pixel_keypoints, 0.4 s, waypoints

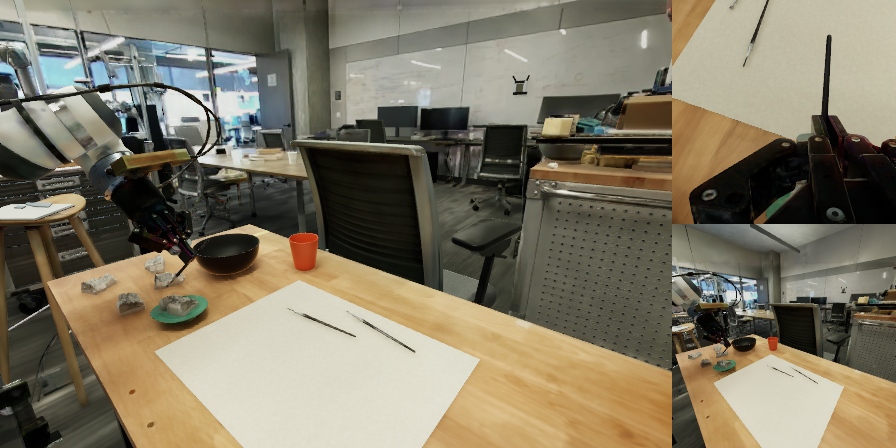R -277 58 622, 66 75 -1, -36 31 -88, 4. Camera 387, -2 -95 -31

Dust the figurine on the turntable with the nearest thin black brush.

R308484498353554493346559500
